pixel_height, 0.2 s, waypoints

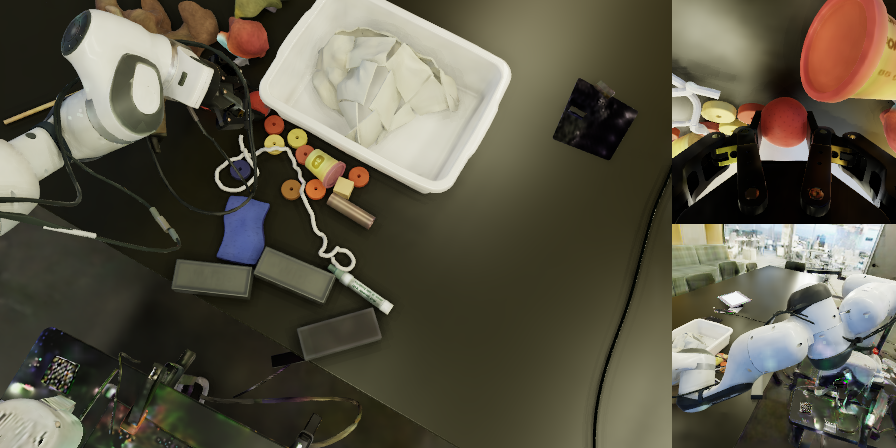R -144 999 521, 60 79 10, -17 0 99, 43. Camera 1029, 0 96 29, 100 0 0

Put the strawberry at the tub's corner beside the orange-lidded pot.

R256105029500500500516
